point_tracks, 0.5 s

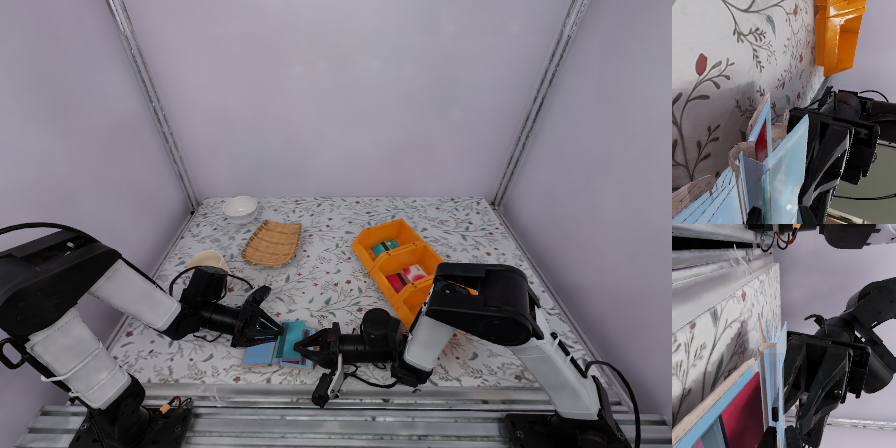R -78 268 634, -99 6 13, -12 -78 -62, 3. L -132 245 659, 94 31 16, 34 -72 -60, 18. Camera 666, -1 -77 -64
0: (355.5, 348.3, 0.618)
1: (301.0, 351.1, 0.641)
2: (298.9, 345.5, 0.627)
10: (223.6, 319.2, 0.639)
11: (278.9, 328.9, 0.647)
12: (275.2, 337.2, 0.670)

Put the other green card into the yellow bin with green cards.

0: (354.8, 347.0, 0.616)
1: (299.5, 349.0, 0.635)
2: (297.8, 344.2, 0.622)
10: (223.7, 320.1, 0.640)
11: (278.3, 330.9, 0.656)
12: (276.2, 335.4, 0.668)
